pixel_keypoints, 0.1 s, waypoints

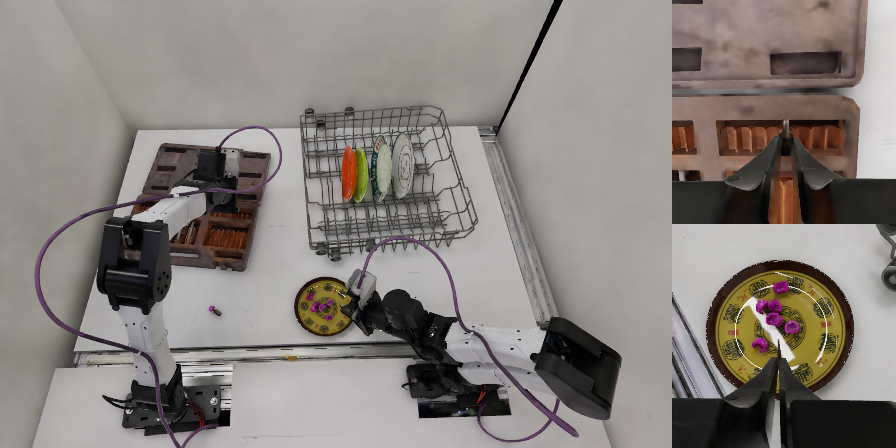R 21 198 960, -79 -19 58, 52 -72 46, 2. L -283 -49 1112, 3 -9 100, 100 6 -3, 11. Camera 984, 2 -53 -85

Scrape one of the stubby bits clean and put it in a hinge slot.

R553652501508631501511622498 L383486509400483508393482508
